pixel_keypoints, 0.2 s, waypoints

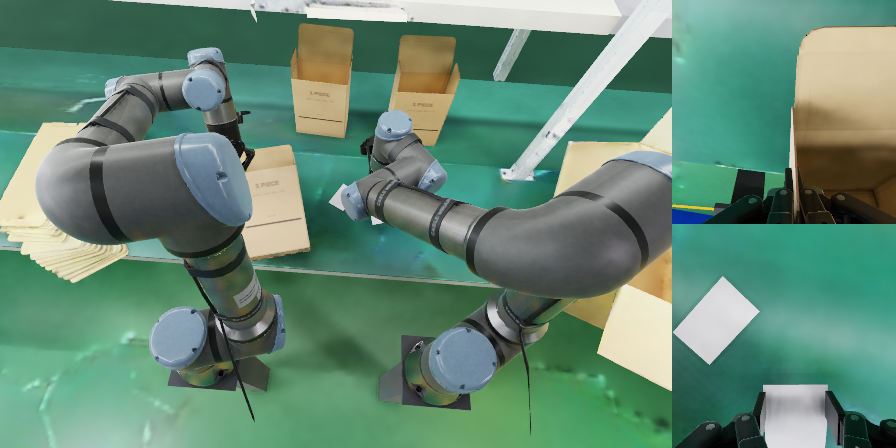R 118 -68 1050, -2 46 89, 98 -15 10, 52. L -268 -115 979, 7 82 57, 98 -15 10, 3. Camera 955, 2 -47 -88

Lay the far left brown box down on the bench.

R533409498519450498539445497 L405413574416477539411477540
